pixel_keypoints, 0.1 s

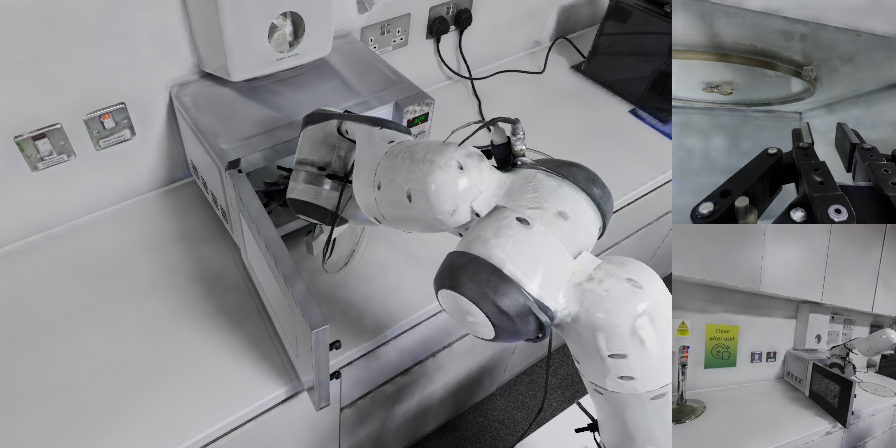R -149 -72 1140, -68 -12 72, -65 55 -52, 25. Camera 869, 0 -68 -73

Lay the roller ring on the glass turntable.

R463457512435443510421457513
